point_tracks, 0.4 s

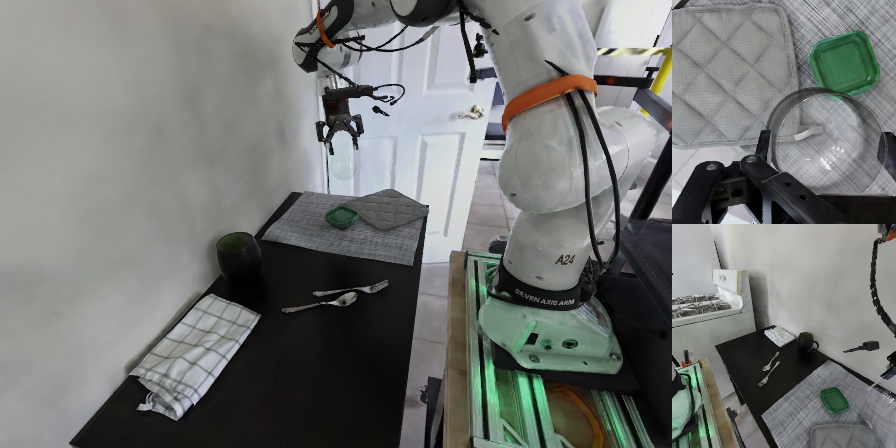R 25 -221 1009, 19 95 26, -91 27 -33, 76. Camera 556, -4 -84 -54
0: (337.0, 111.5, 0.977)
1: (358.0, 149.0, 1.025)
2: (330.0, 155.2, 0.994)

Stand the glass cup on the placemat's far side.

0: (319.3, 118.3, 0.985)
1: (333.4, 157.6, 1.016)
2: (315.8, 160.0, 1.006)
